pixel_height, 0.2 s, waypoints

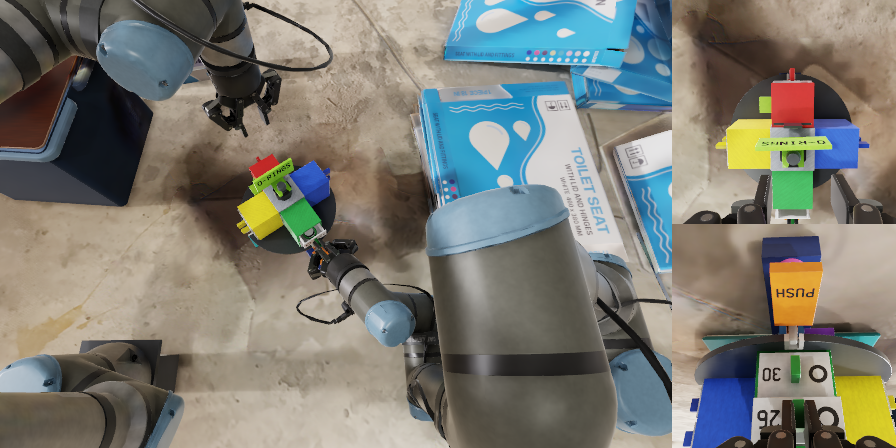R -30 791 221, -44 64 62, -82 -1 -58, 9. L -149 542 388, 0 100 0, 81 0 58, 43. Camera 945, 1 94 33, 100 -1 0

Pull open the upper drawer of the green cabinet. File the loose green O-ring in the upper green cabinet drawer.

R319244153500500500491 L254124403500500500501
